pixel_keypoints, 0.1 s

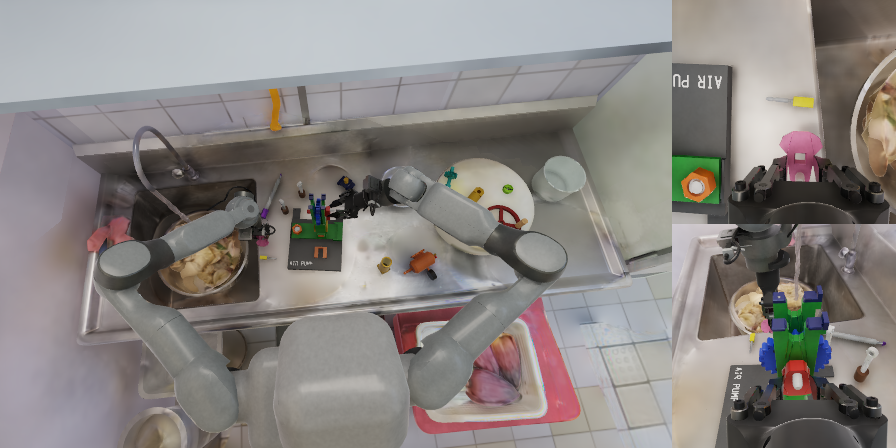R -20 -41 1132, -70 22 68, 4 -94 34, 32. L -274 52 1287, 3 34 94, -100 2 2, 30. Camera 1285, -2 -34 -94

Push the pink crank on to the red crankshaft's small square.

R521467500494485505494477495 L419505497425521497430521497
